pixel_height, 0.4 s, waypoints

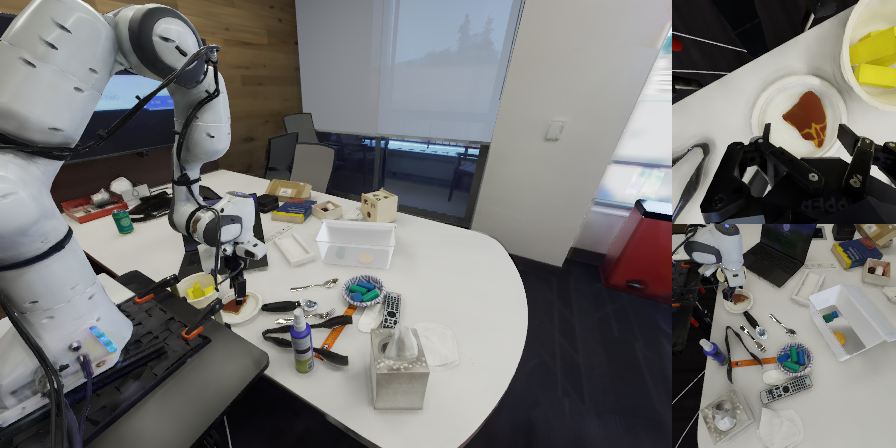R -337 596 663, -19 97 -11, -50 0 87, 86. Camera 654, -1 46 89, 100 2 0

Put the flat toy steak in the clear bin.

R237304020501502499501
